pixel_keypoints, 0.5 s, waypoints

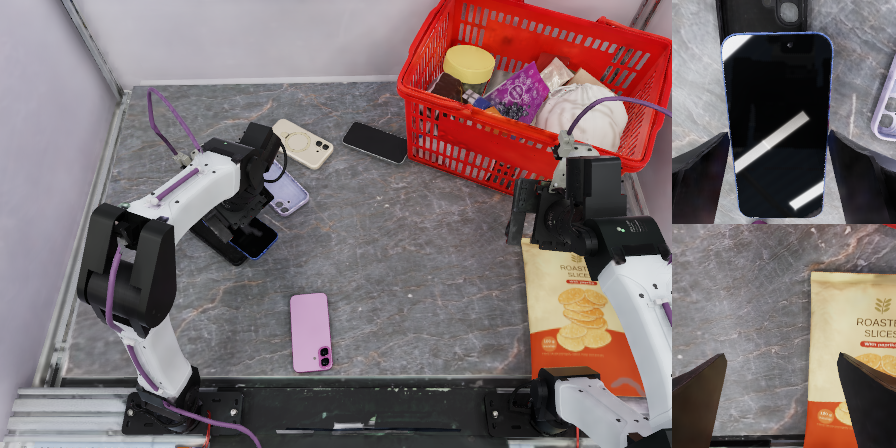R 326 10 871, 0 -18 98, 99 10 1, 83. L -188 -4 1017, -37 21 90, 64 -65 41, 72. Camera 957, -3 -49 -87

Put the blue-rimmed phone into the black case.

R730533500668504500730513500 L402474517405472512375513521
